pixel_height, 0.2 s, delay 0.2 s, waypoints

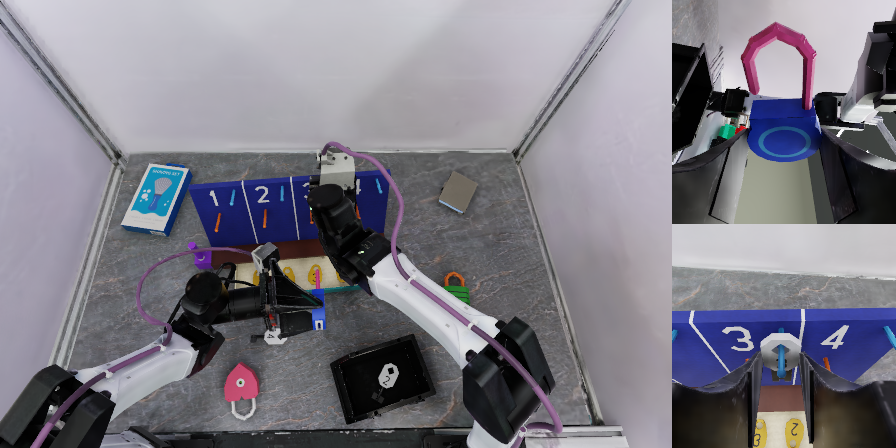R -2 667 422, -9 35 93, 100 0 10, 33. L -28 666 179, 99 2 17, -2 -97 24, 62. Camera 877, 1 88 47, 100 -1 0

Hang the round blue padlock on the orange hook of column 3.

R331194208500500499521 L315311211501499500459
